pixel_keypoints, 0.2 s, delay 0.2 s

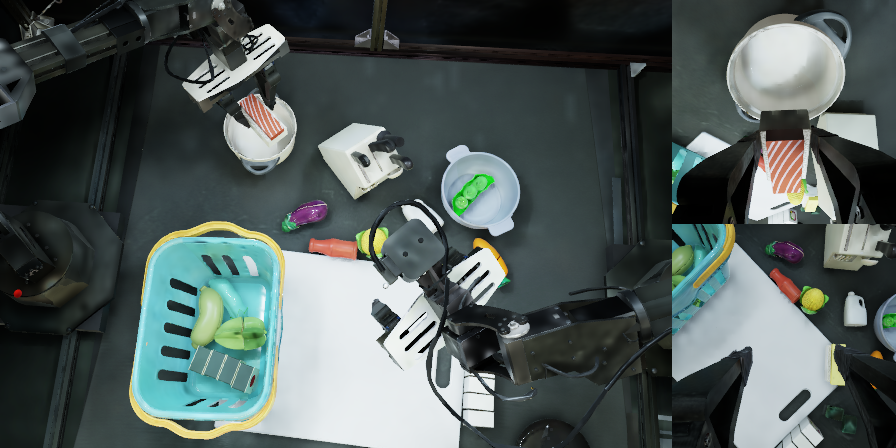R 79 73 751, -38 -19 90, 76 -63 18, 63. L -119 -166 946, 14 45 88, 76 -62 20, 36. Camera 980, 0 -29 -96

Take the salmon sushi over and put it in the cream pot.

R622641500539628499592557501 L394253517428318515405345517
